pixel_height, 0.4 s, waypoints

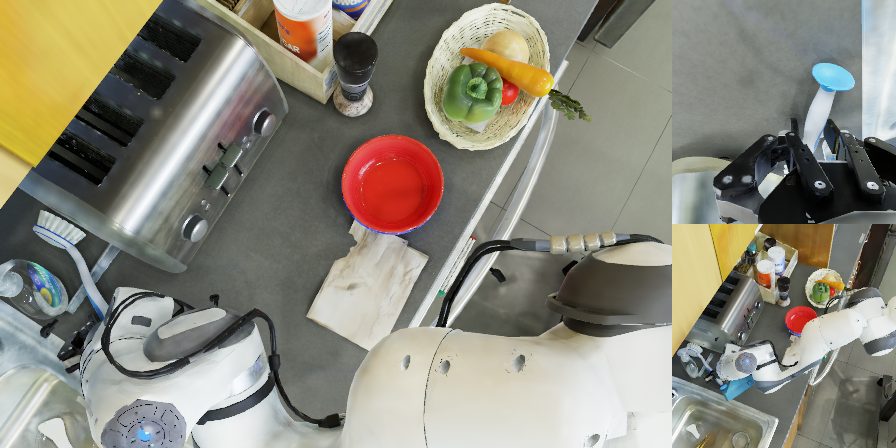R -317 824 57, -44 82 37, -82 -20 -53, 34. Camera 843, 0 98 22, 100 0 0

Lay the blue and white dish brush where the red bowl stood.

R105314018499500501501
